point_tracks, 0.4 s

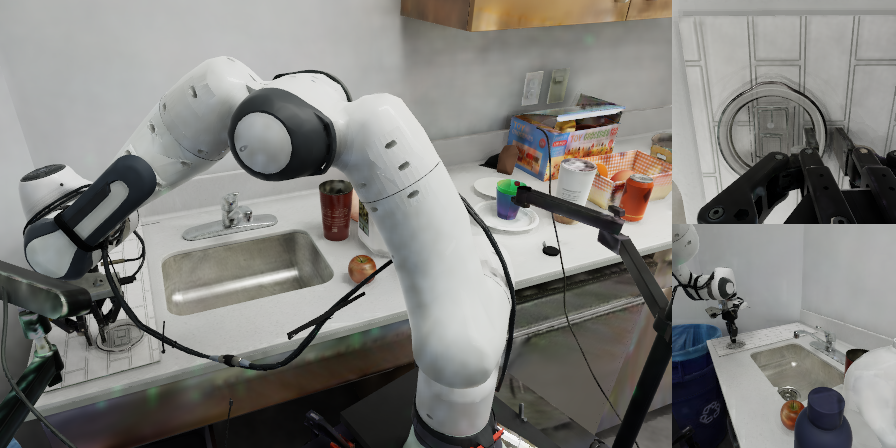R -459 216 953, 1 87 49, -92 20 -33, 20. Camera 675, -1 -87 -49
0: (80.1, 286.3, 0.894)
1: (107.8, 334.1, 0.960)
2: (85.1, 339.8, 0.947)

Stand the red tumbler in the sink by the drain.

0: (80.3, 277.8, 0.889)
1: (108.2, 326.6, 0.954)
2: (85.6, 332.1, 0.941)
